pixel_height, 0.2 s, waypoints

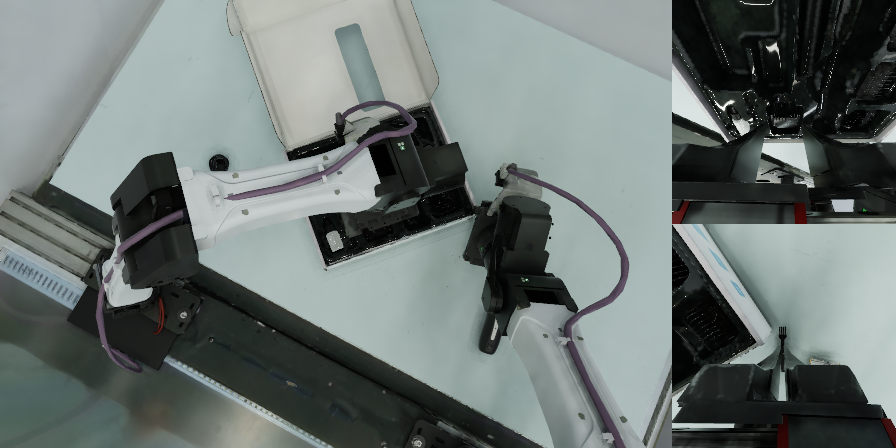R 244 739 102, 12 83 55, 98 0 -20, 4. L 59 686 124, -7 99 14, 95 2 32, 58. Camera 757, 0 99 17, 100 0 0

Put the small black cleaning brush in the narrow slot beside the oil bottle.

R488242054497502499496 L370214107500500499500
